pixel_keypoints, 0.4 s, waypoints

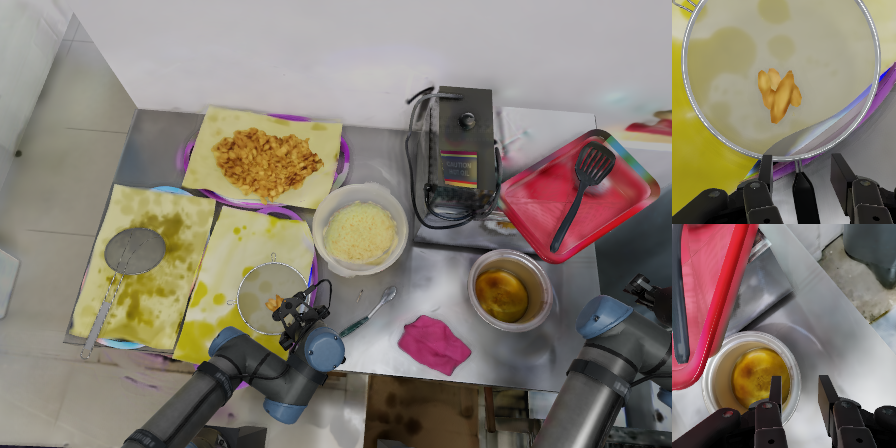R 607 143 918, 7 -2 100, 74 67 -4, 27. L -94 247 1155, -25 2 97, 77 -61 21, 42. Camera 1307, 0 -37 -93

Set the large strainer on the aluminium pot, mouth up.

R838623500790595500806615500 L503702522493665514479688516
